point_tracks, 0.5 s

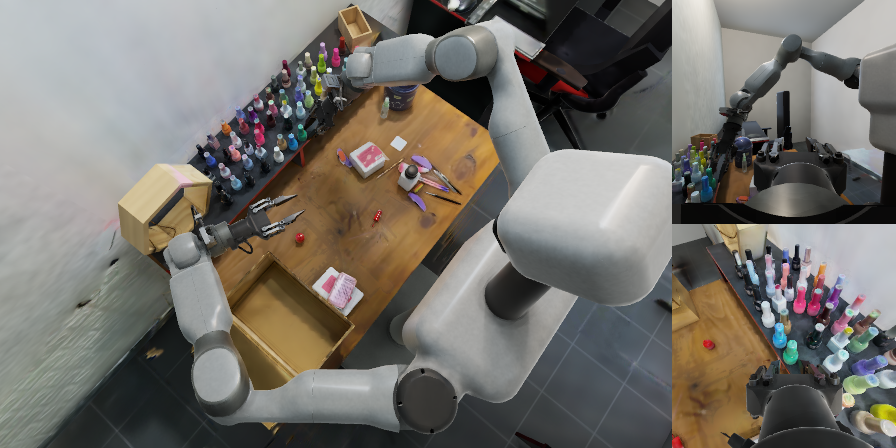R -89 -284 1288, -53 40 74, -31 -91 28, 37. L -97 -49 1022, 88 -44 17, 47 85 -25, 44. Camera 1330, 0 -29 -96
0: (327.3, 109.7, 1.199)
1: (310.2, 140.9, 1.280)
2: (304.9, 125.4, 1.296)
10: (252.9, 225.6, 1.002)
11: (302.9, 215.3, 1.014)
12: (291.4, 193.6, 1.030)

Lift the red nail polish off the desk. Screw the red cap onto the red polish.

0: (356.0, 92.5, 1.134)
1: (336.4, 128.2, 1.214)
2: (329.3, 107.9, 1.233)
10: (252.7, 225.6, 1.002)
11: (302.8, 215.3, 1.014)
12: (291.3, 193.6, 1.030)
